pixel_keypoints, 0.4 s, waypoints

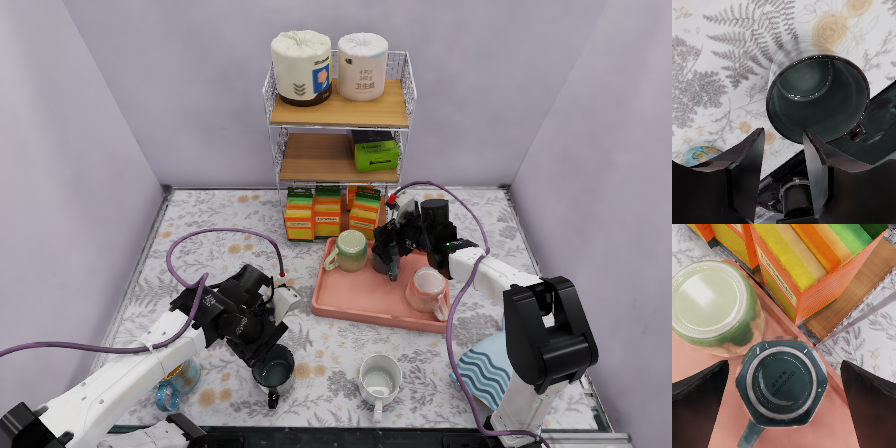R 134 38 931, -57 -20 80, 75 -52 41, 90. L -163 265 746, 25 46 85, 71 51 -49, 34. Camera 862, 0 -64 -77

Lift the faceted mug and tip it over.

R583549524535550523564517523 L391664478429687488415663483
